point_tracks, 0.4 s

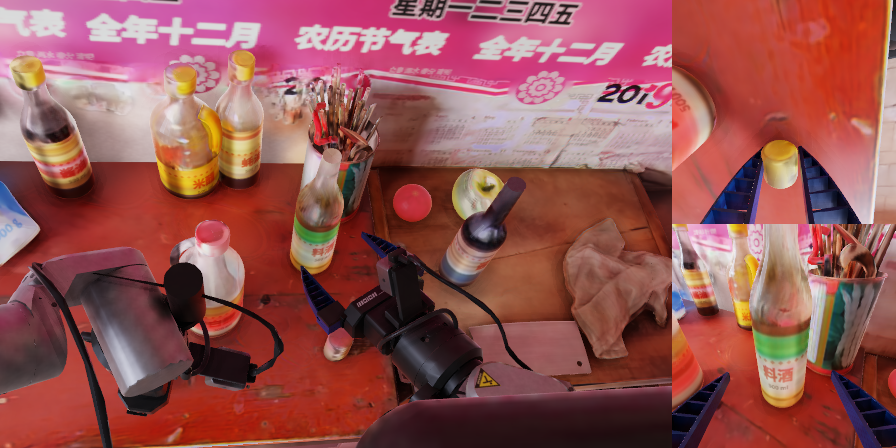R 3 48 861, -60 -59 54, 80 -43 42, 101. L -226 194 803, -15 41 90, -8 90 -43, 31. Camera 825, 16 -53 -83
0: (394.6, 316.7, 0.797)
1: (302.1, 278.8, 0.836)
2: (372.0, 239.1, 0.887)
10: (149.9, 353.7, 0.695)
11: (157.2, 394.8, 0.792)
12: (165.1, 354.9, 0.814)

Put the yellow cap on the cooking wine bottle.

0: (394.6, 316.6, 0.797)
1: (302.0, 278.8, 0.836)
2: (372.1, 239.0, 0.887)
10: (148.5, 349.1, 0.679)
11: (158.8, 379.0, 0.783)
12: (161.9, 363.2, 0.791)
